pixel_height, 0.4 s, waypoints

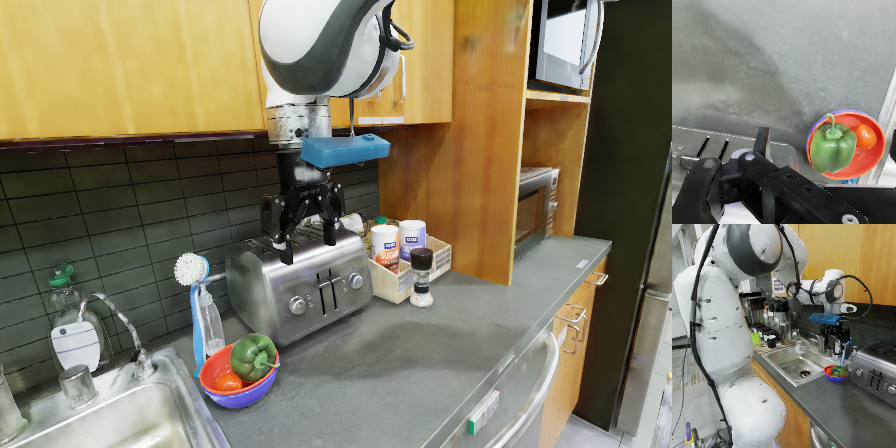R -53 169 457, -2 100 3, -68 1 -73, 86. Camera 438, -2 26 97, 100 7 0

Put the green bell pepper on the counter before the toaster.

R245318148521504503500
